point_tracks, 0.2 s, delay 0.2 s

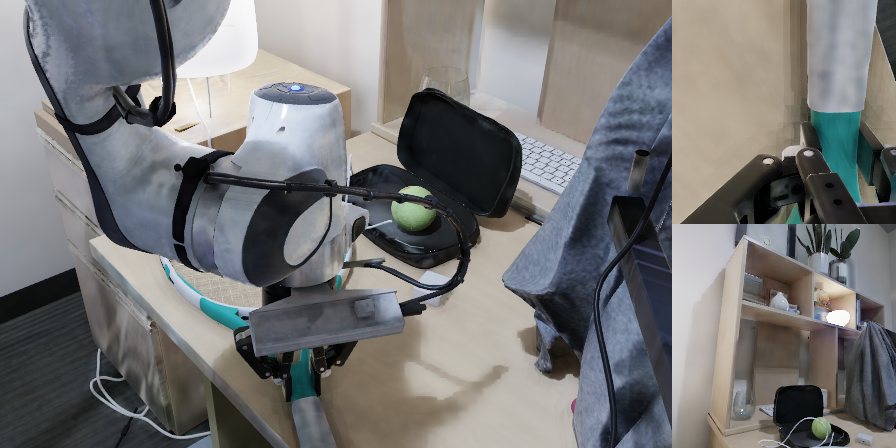R -38 176 786, -1 83 55, -97 13 -21, 27. Camera 604, 0 -83 -55
0: (299.3, 300.6, 0.719)
1: (322.6, 382.3, 0.790)
2: (280.1, 389.9, 0.781)

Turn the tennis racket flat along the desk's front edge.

0: (299.3, 277.8, 0.703)
1: (310.5, 365.4, 0.771)
2: (291.8, 368.6, 0.767)
